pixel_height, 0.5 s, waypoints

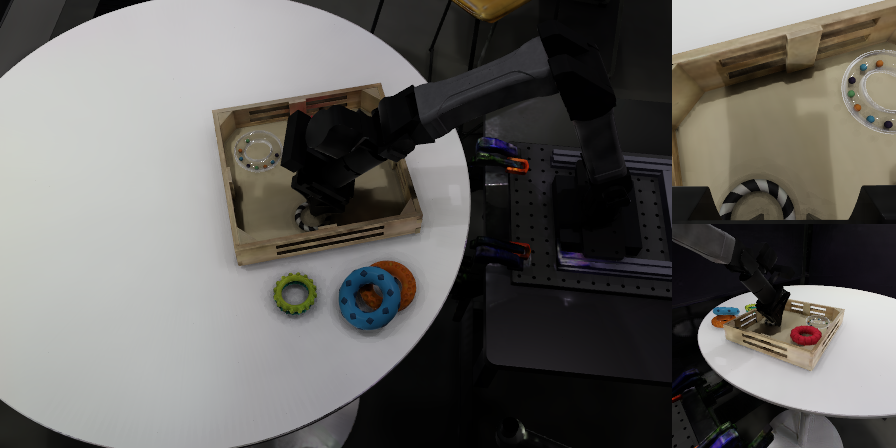R -28 1055 668, -64 77 6, 10 0 100, 33. Camera 1071, 0 86 51, 100 0 0

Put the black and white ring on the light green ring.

R317202015500500500498
